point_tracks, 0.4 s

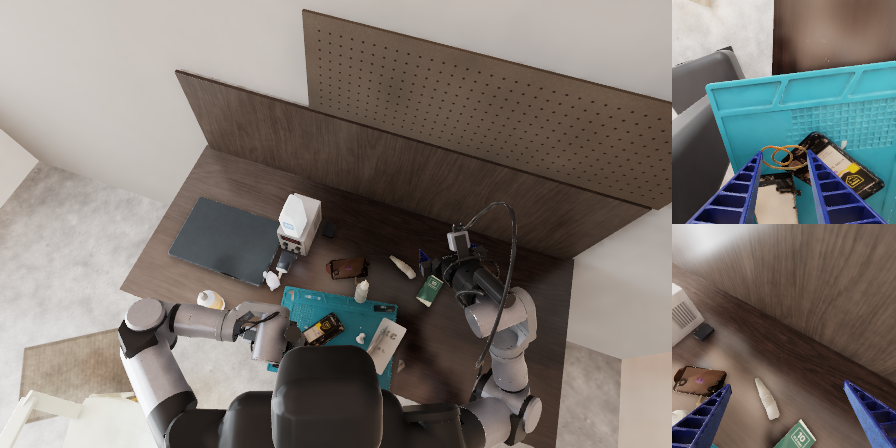R 275 59 1033, -22 -47 86, 96 -25 11, 103. L -131 354 1117, 0 39 92, 25 -89 38, 42. Camera 1216, 1 -42 -91
0: (462.4, 272.2, 0.931)
1: (418.0, 252.4, 1.027)
2: (461.4, 240.3, 1.040)
10: (285.6, 342.7, 1.007)
11: (293.7, 336.4, 1.129)
12: (287.3, 358.4, 1.105)

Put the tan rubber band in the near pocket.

10: (263.5, 352.4, 1.004)
11: (273.0, 345.4, 1.126)
12: (268.1, 367.3, 1.103)
